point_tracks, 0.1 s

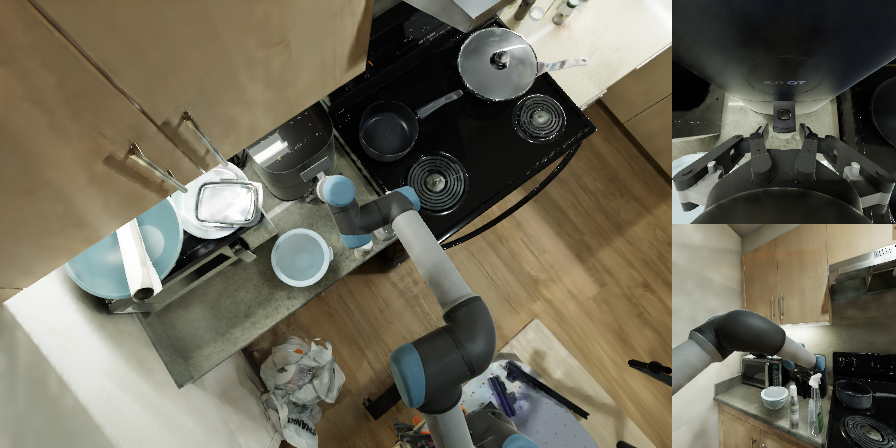R -50 -116 1266, -21 -12 97, 82 -56 11, 49. Camera 1371, 0 -19 -98
0: (327.3, 188.7, 1.150)
1: (311.0, 193.4, 1.263)
2: (329.2, 181.4, 1.270)

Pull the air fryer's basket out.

0: (327.1, 188.2, 1.154)
1: (310.8, 192.8, 1.266)
2: (328.9, 180.9, 1.274)
